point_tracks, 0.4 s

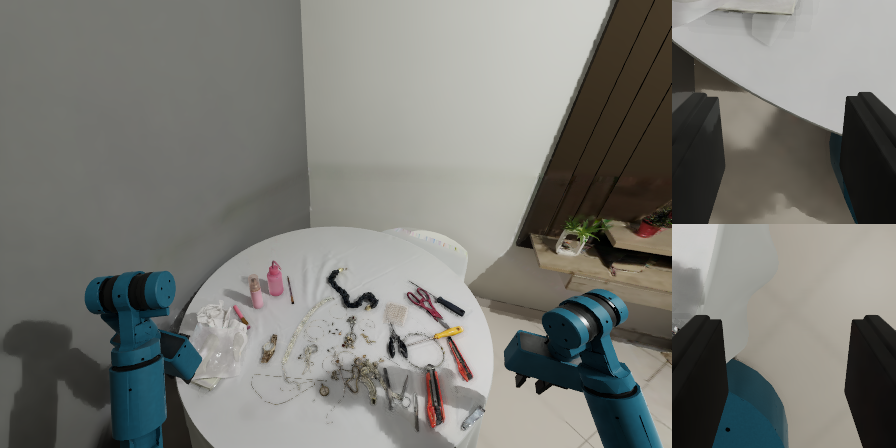R 428 353 644, 5 75 66, 94 19 -29, 33. L -340 329 638, 3 75 66, 96 16 -22, 33. Base. Head 0 32. Camera 766, 1 -85 -53
0: (552.8, 359.1, 0.565)
1: (516.0, 379.4, 0.651)
2: (542.9, 387.7, 0.636)
10: (156.7, 348.6, 0.558)
11: (191.1, 377.3, 0.632)
12: (170.7, 370.8, 0.644)
base: (0.000, 0.000, 0.000)
head: (0.000, 0.556)

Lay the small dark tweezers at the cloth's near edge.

0: (552.8, 359.1, 0.565)
1: (516.1, 379.4, 0.651)
2: (542.8, 387.6, 0.636)
10: (156.6, 348.6, 0.558)
11: (190.9, 377.3, 0.632)
12: (170.8, 370.8, 0.644)
base: (0.020, -0.001, 0.001)
